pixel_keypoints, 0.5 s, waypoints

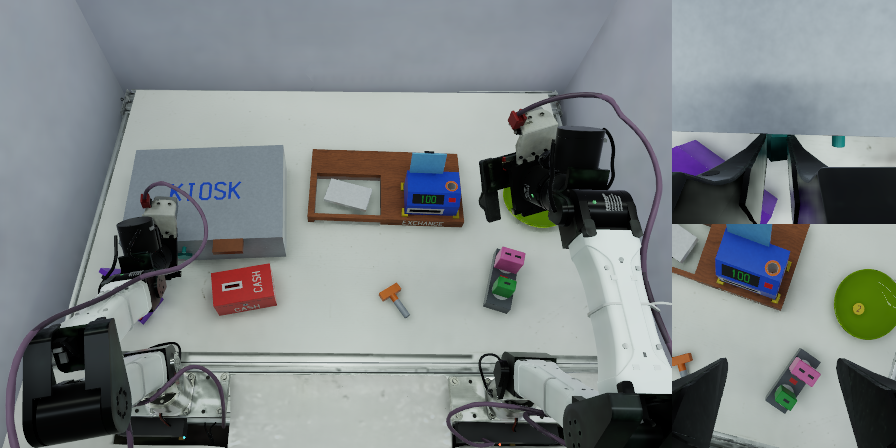R 296 -55 841, -17 -30 94, 96 -27 9, 88. L -354 70 1018, -14 -28 95, 99 3 16, 15. Camera 976, 0 -49 -87

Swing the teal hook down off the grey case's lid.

R712481500 L319591511337557509324556510
